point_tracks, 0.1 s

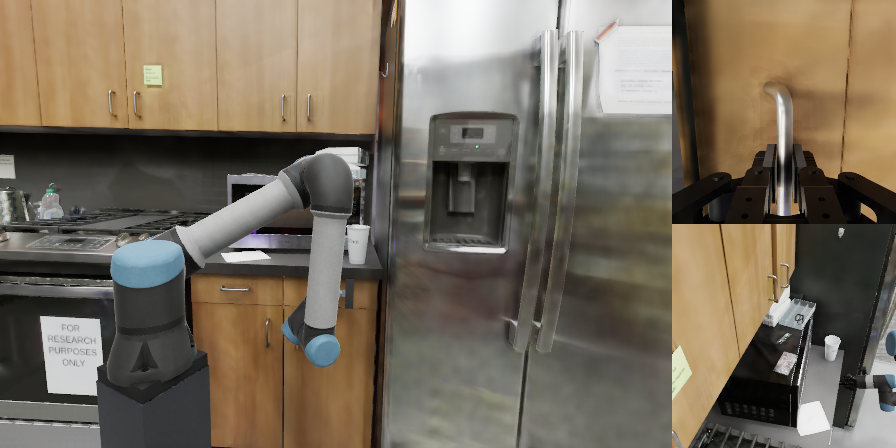R -19 245 1141, 3 22 98, -3 98 -22, 10. Camera 300, 3 -99 -13
0: (328.8, 293.0, 1.024)
1: (330.7, 289.0, 1.145)
2: (330.3, 297.7, 1.138)

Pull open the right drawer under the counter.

0: (328.8, 293.6, 1.019)
1: (330.6, 291.0, 1.138)
2: (330.3, 296.8, 1.134)
